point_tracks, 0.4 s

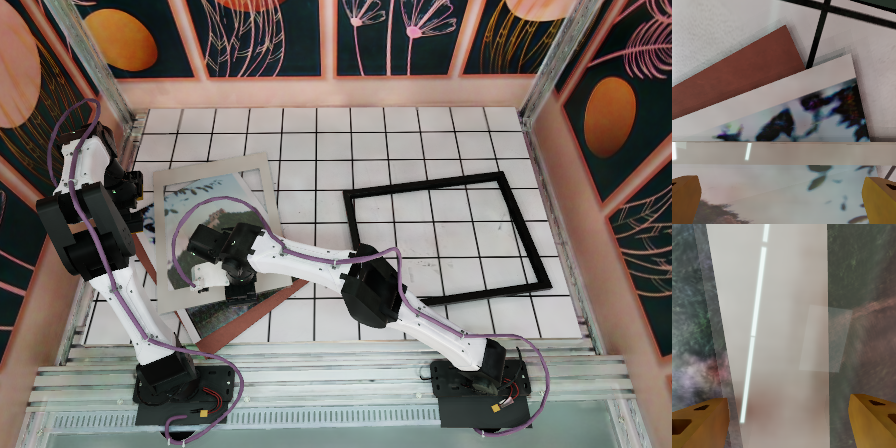R -220 135 988, -22 39 90, -19 -92 35, 59. L -467 -28 1023, 1 50 86, -22 -84 49, 79. Camera 948, 0 -50 -87
0: (240.5, 267.7, 0.880)
1: (241.4, 300.2, 0.974)
2: (237.7, 266.8, 1.002)
10: (115.8, 182.3, 0.920)
11: (138.6, 195.1, 1.048)
12: (138.5, 229.8, 0.999)

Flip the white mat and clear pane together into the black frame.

0: (240.8, 264.4, 0.893)
1: (243.0, 297.1, 0.986)
2: (239.2, 264.0, 1.015)
10: (115.8, 182.2, 0.919)
11: (138.5, 194.9, 1.048)
12: (138.6, 229.9, 0.998)
